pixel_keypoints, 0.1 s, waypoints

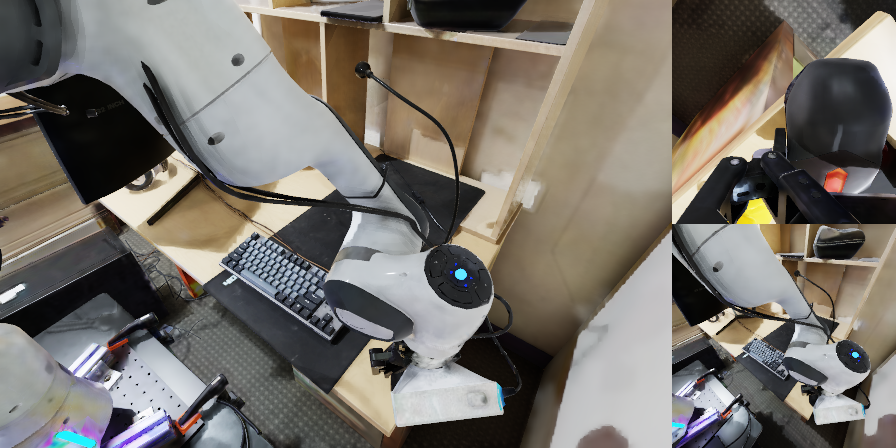R 125 261 593, 2 62 78, -100 8 -4, 67. Camera 643, -1 -76 -65

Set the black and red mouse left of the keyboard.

R573670476574706477547710479
